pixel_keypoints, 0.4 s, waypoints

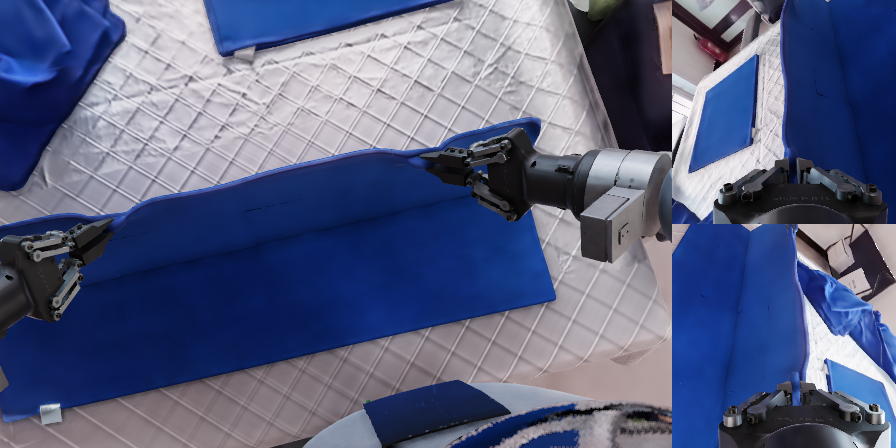R 100 -66 829, -76 -18 62, -17 -87 -46, 9. L -240 3 809, 49 -48 73, 17 87 46, 9. Camera 939, 0 -23 -97

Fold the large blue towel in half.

R707520496604483487603462489 L198691497284581486278559488
